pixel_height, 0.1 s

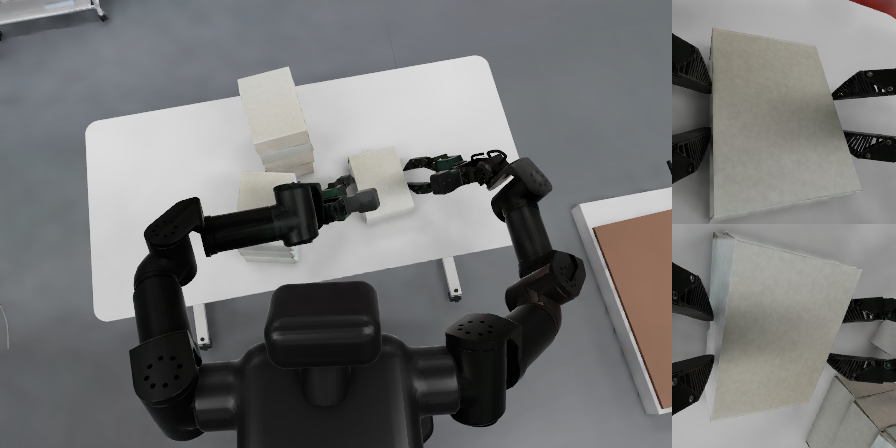R 174 1281 530, -67 71 22, -23 -48 85, 34. L 29 1280 493, 35 77 53, 24 47 -85, 34. Camera 1320, -1 95 30, 100 1 0

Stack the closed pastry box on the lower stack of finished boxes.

R404178048500498501501 L357190049500501499500
